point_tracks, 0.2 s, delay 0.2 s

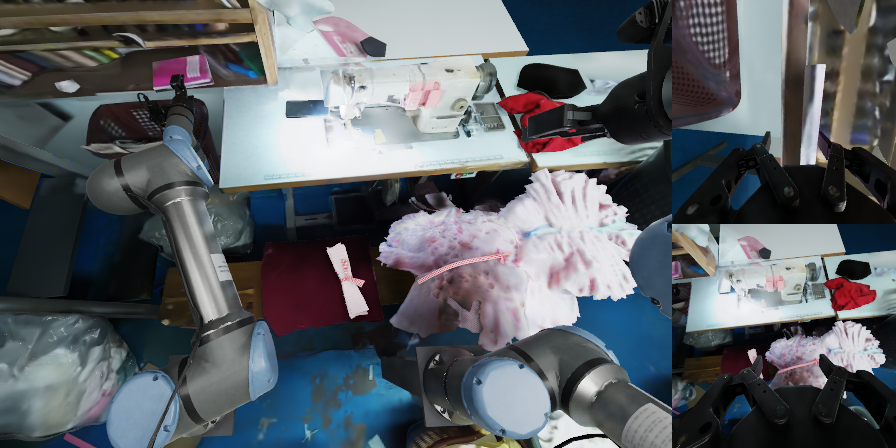R 332 -135 446, -4 -7 100, 100 -2 4, 87. L -538 -493 1045, -20 -81 55, -2 -56 -83, 72. Camera 810, 2 -40 -92
0: (636.6, 111.0, 0.326)
1: (518.5, 135.8, 0.443)
2: (586.3, 135.6, 0.448)
10: (183.0, 106.4, 0.978)
11: (180.1, 74.1, 1.006)
12: (191.6, 98.6, 1.083)

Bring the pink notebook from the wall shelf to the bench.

10: (180.7, 103.4, 0.962)
11: (175.8, 67.7, 0.977)
12: (188.3, 91.7, 1.058)
